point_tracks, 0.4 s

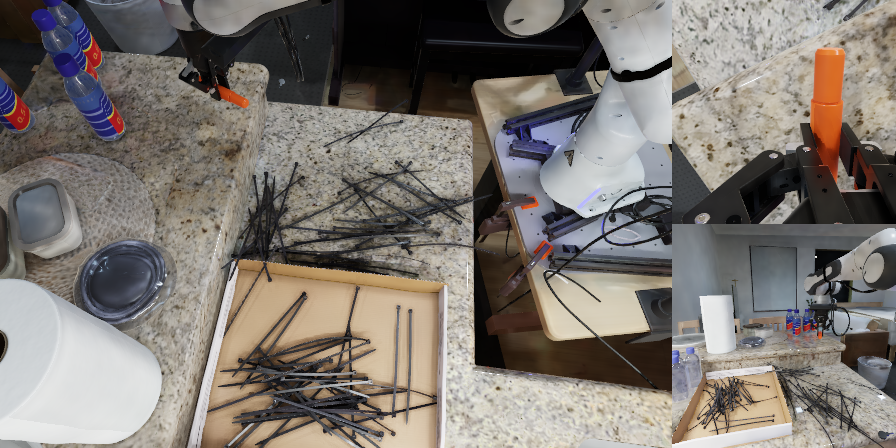R -225 -260 879, 1 46 89, -52 76 -39, 22. Camera 841, -1 -45 -89
0: (202.7, 37.6, 0.773)
1: (225.8, 82.1, 0.887)
2: (212.4, 96.0, 0.871)

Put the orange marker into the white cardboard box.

0: (204.9, 35.1, 0.765)
1: (225.0, 83.4, 0.875)
2: (218.4, 90.3, 0.868)
